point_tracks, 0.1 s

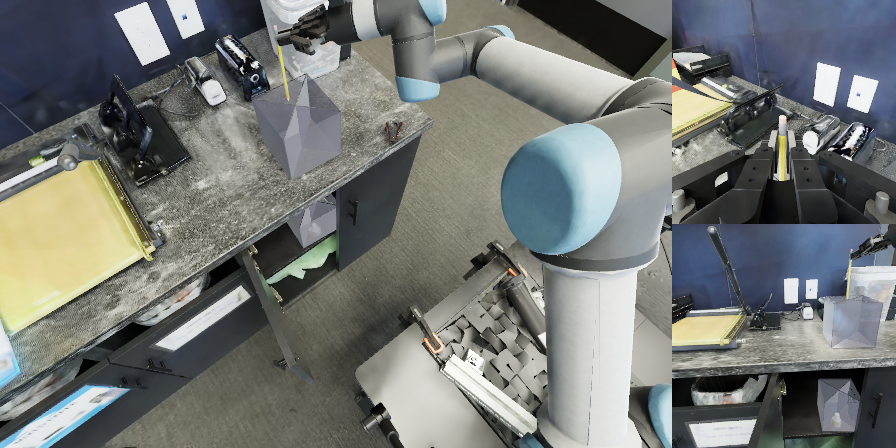R -100 -372 711, -91 0 41, 21 -86 46, 7. Camera 1147, 0 -45 -89
0: (341.2, 22.7, 0.661)
1: (284.0, 41.1, 0.704)
2: (287.7, 32.7, 0.717)

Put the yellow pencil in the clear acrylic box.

0: (338.9, 60.6, 0.737)
1: (288.7, 76.4, 0.784)
2: (291.2, 70.5, 0.794)
